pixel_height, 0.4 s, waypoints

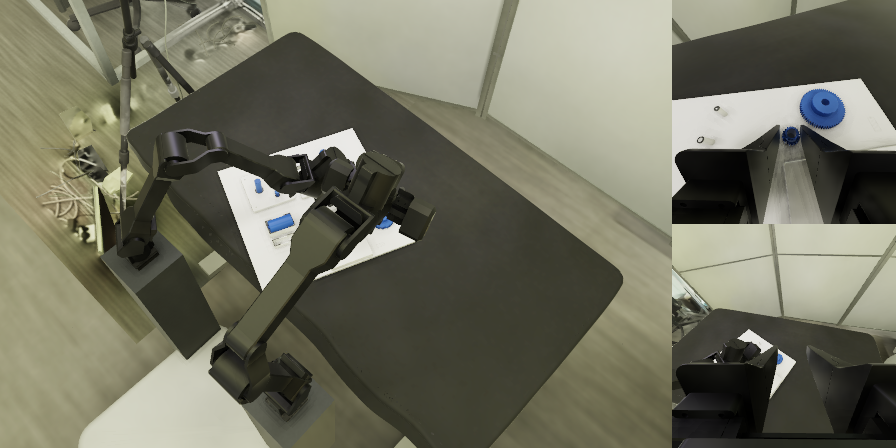R 95 789 540, 40 55 73, 86 5 -50, 33. L 60 1146 742, 70 69 17, 24 -1 -97, 23. Camera 1178, 0 86 51, 100 0 0

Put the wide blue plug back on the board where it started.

R390187389500500500501 L359199043500500500501
